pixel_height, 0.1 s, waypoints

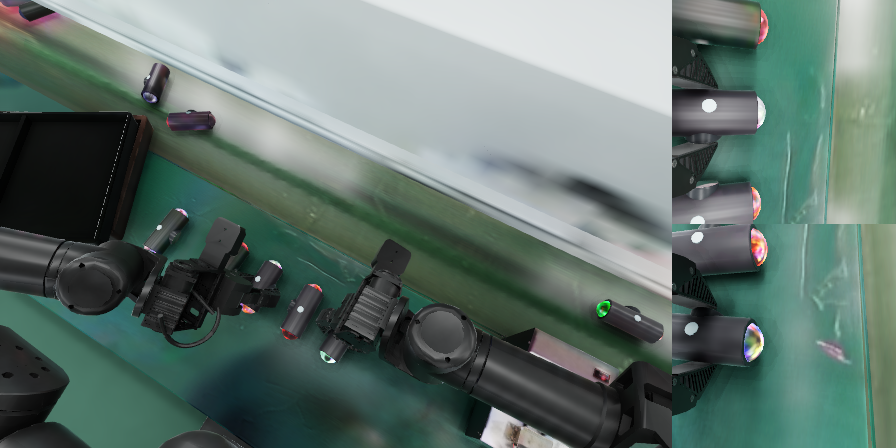R 9 756 107, -21 98 1, 85 19 -49, 52. L -148 754 196, 26 93 25, 87 -11 -49, 50. Camera 780, 0 91 41, 100 0 0

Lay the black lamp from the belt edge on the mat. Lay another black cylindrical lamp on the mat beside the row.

R341334026500499500524 L262288027501499500516
